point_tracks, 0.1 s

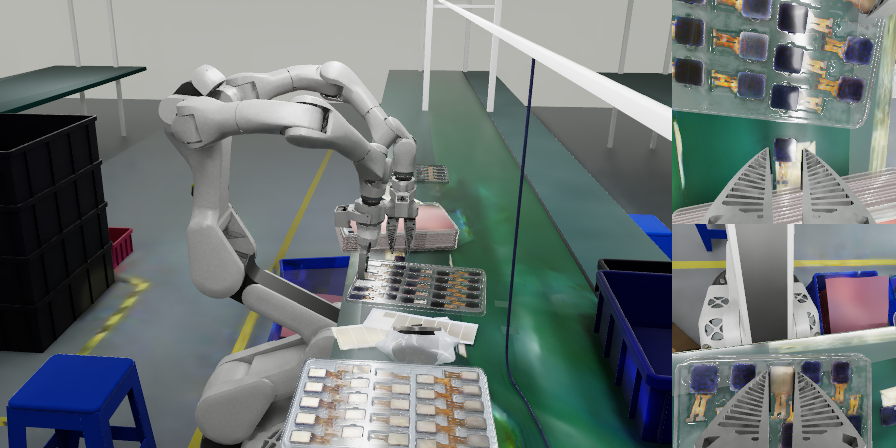R 78 141 1929, -7 86 51, 21 -49 85, 31. L 204 80 2099, -1 92 39, -99 -5 10, 40. Camera 831, 0 -94 -34
0: (366.5, 237.4, 1.867)
1: (361.0, 276.8, 1.908)
2: (364.2, 267.3, 1.950)
10: (401.6, 214.3, 2.052)
11: (390.4, 248.7, 2.102)
12: (409.4, 249.8, 2.096)

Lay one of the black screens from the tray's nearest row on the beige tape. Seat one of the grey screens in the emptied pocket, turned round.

0: (366.4, 237.3, 1.867)
1: (361.1, 276.5, 1.909)
2: (364.1, 267.5, 1.949)
10: (402.7, 205.8, 2.043)
11: (391.6, 240.6, 2.093)
12: (410.5, 241.5, 2.087)
